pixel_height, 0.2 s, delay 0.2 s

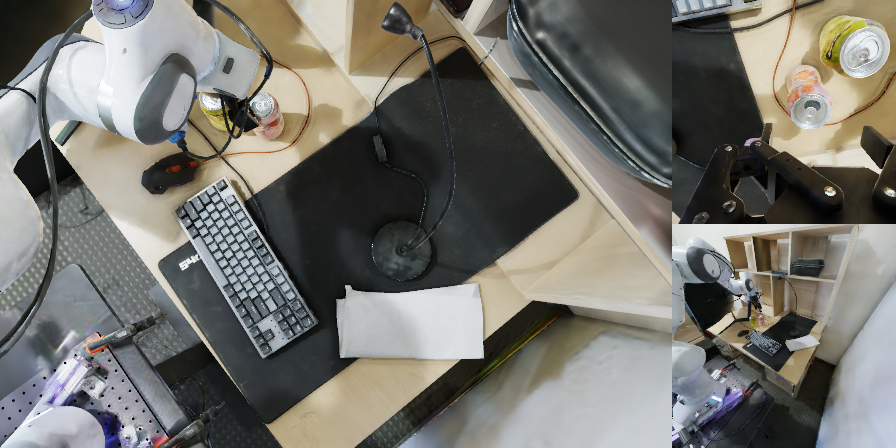R -156 806 300, 19 98 5, -37 2 93, 88. Camera 989, 0 100 9, 100 0 0

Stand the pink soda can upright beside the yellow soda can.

R246097183500500500501
